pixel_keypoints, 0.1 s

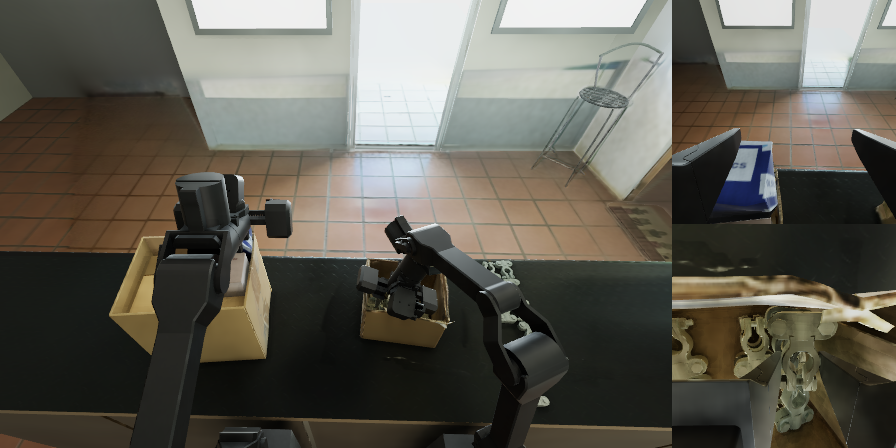R 117 198 777, -31 70 65, -94 -34 -8, 24. L -167 -38 599, 1 -43 90, 100 0 -1, 86. Camera 797, -1 -68 -74

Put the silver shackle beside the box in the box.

R569583510554629509541623510 L391513501
